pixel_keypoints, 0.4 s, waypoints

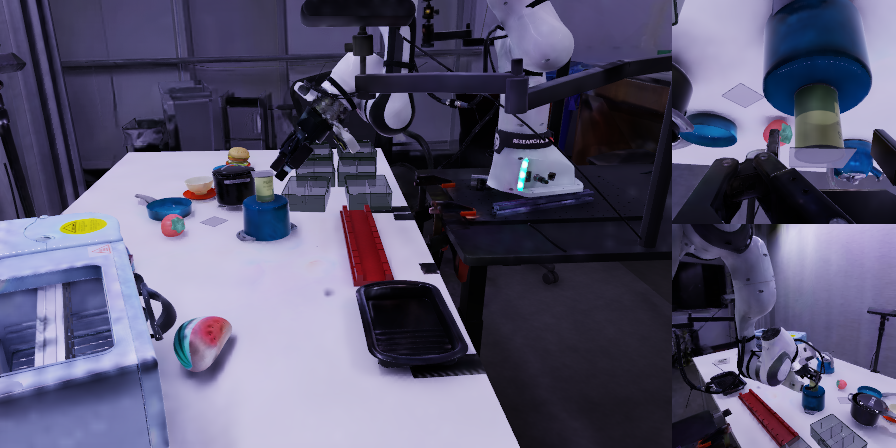R -136 -118 1305, -63 77 14, 25 37 -89, 71. Camera 534, 0 -92 -38

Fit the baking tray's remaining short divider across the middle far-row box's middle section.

R473363500438417498445432503
